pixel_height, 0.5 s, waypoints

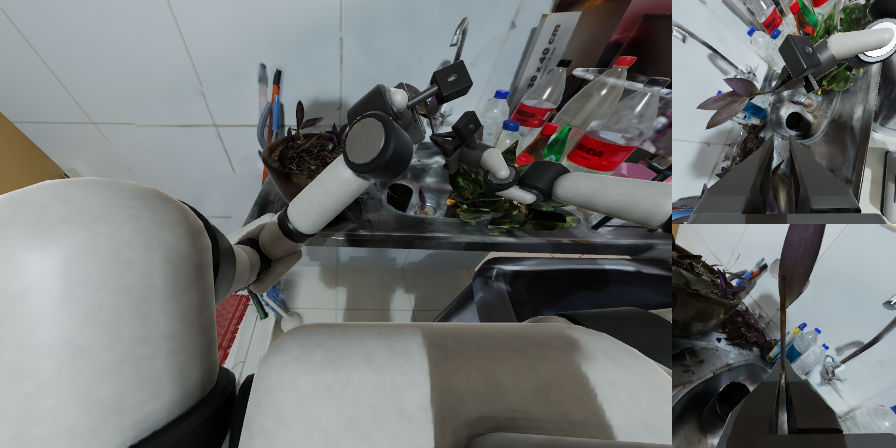R 259 215 526, -56 0 83, 64 -64 43, 4. L 155 164 419, 61 49 63, 31 58 -75, 18. Base. Camera 421, 0 71 70, 100 -1 0

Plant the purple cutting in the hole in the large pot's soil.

R423138205466500549500 L408121269471488473502 B500500500
